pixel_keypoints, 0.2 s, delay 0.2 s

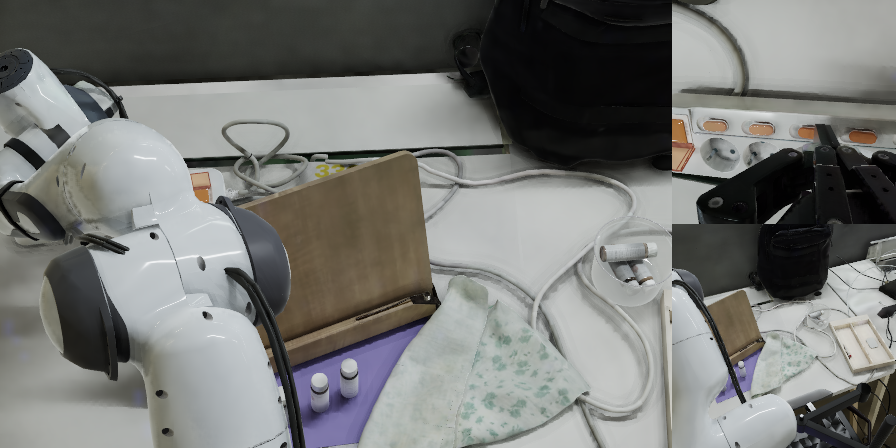R -327 -25 1569, 16 45 88, -98 18 8, 0. Camera 1365, 0 -55 -83

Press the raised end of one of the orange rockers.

R244426516283480516267485516
